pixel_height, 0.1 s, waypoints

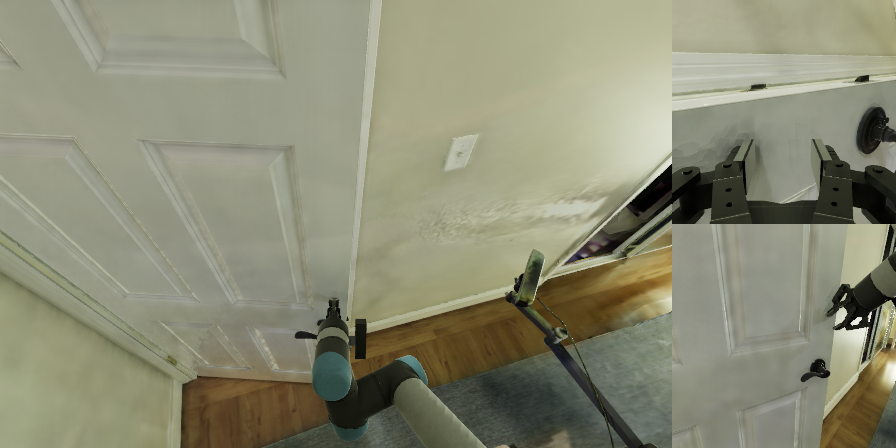R -4 852 369, 1 64 77, -1 77 -64, 40. Camera 1117, 0 78 62, 100 0 0

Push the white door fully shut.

R335301267499500500500
